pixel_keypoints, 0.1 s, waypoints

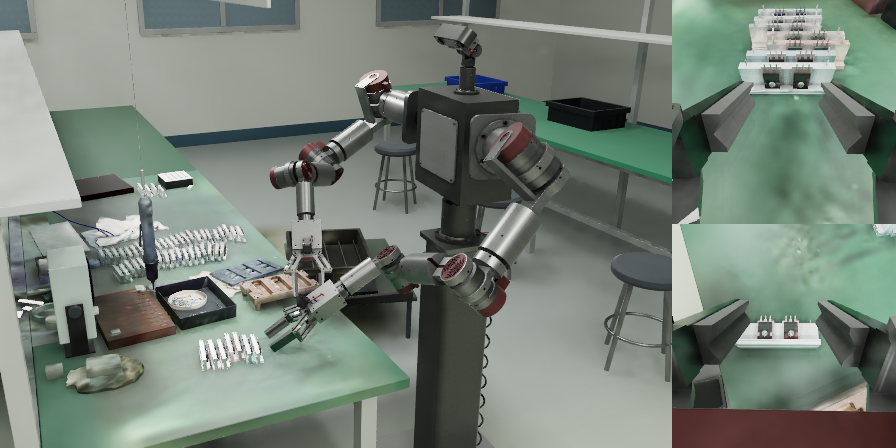R -73 186 1848, 5 96 -28, -100 3 -6, 56. L -155 280 1679, -81 58 -3, -27 -33 91, 54. Camera 871, 0 -94 -34

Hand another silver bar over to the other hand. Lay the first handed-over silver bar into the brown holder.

R471547503489611503458613503 L475631499431662501438687498
